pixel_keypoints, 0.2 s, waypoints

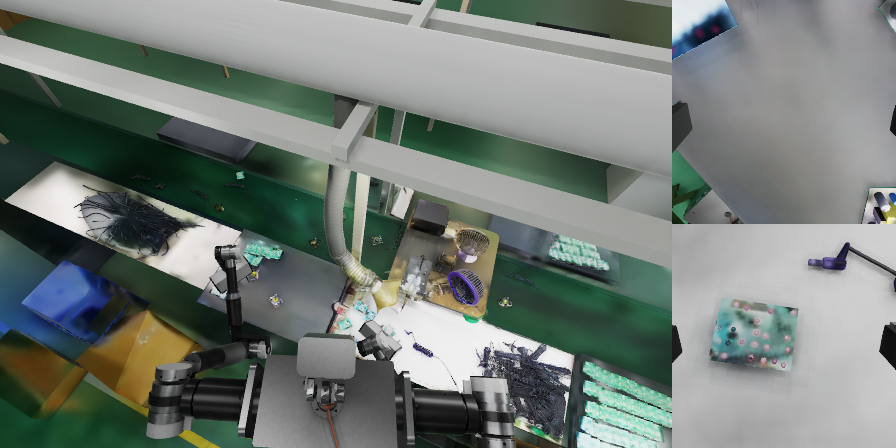R 220 448 1343, 45 13 89, 70 56 -44, 82. L -409 268 1404, 1 57 82, 77 -53 36, 82. Camera 1434, 0 -57 -82

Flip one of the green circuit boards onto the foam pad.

R537676508538652506557679508 L397575500
